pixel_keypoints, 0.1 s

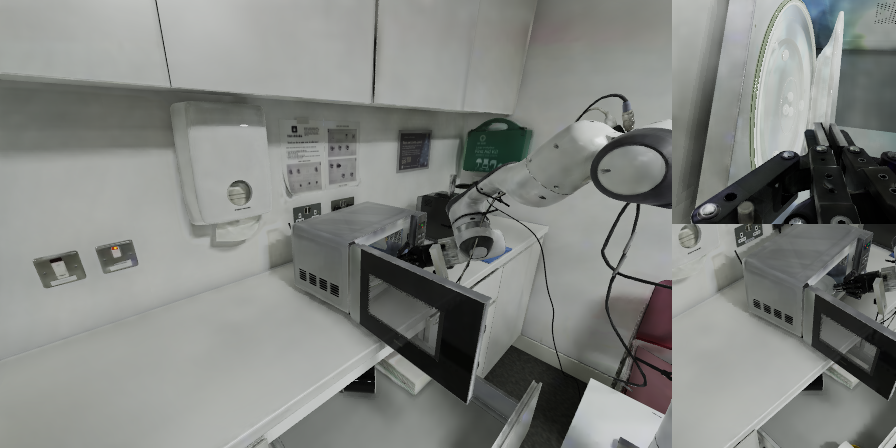R 187 133 929, -90 24 37, -33 -93 -19, 5. Camera 534, -1 -95 -31

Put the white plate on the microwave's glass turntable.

R579549525546562526545557529
